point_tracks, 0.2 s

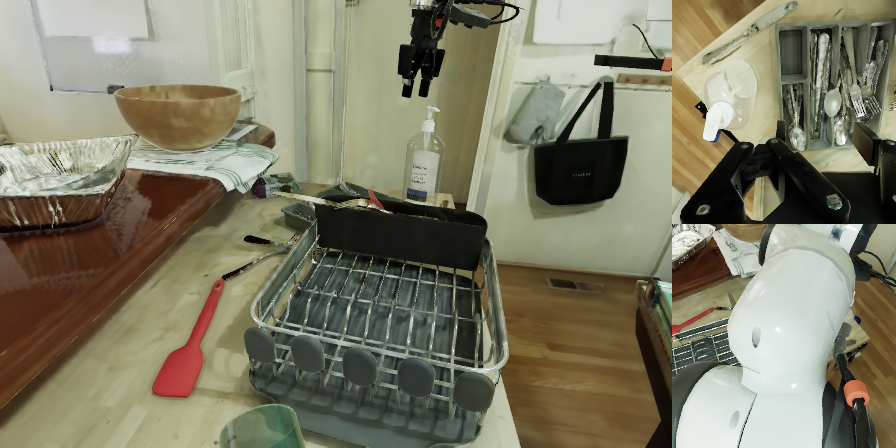R 177 -290 904, -11 90 41, -68 24 -70, 60. Camera 454, 3 -89 -45
0: (426.2, 34.7, 0.855)
1: (424.8, 93.6, 0.932)
2: (405.3, 94.1, 0.877)

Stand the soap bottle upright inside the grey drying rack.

0: (430.2, 33.9, 0.896)
1: (432.0, 89.3, 0.975)
2: (412.7, 91.8, 0.923)
